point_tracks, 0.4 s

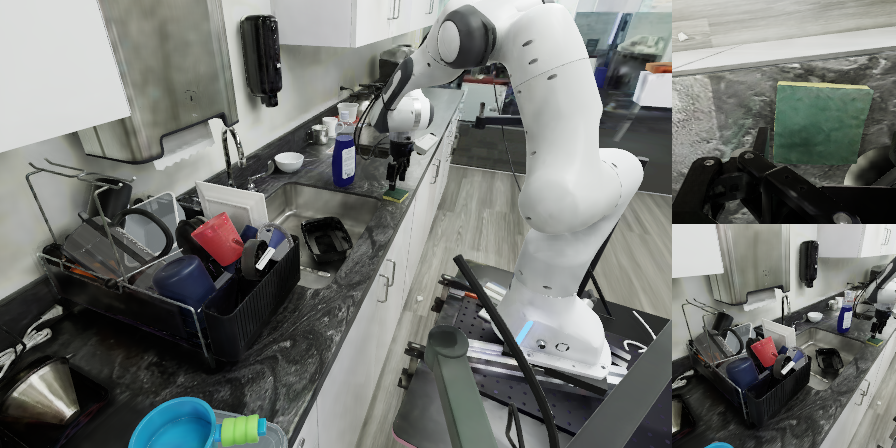R 214 -135 1263, 0 86 52, -50 45 -74, 88. Camera 741, 0 -85 -53
0: (400.2, 153.0, 1.200)
1: (402.5, 180.2, 1.302)
2: (390.9, 191.4, 1.223)

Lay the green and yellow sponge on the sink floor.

0: (399.0, 158.8, 1.215)
1: (401.8, 185.2, 1.317)
2: (389.5, 196.6, 1.238)
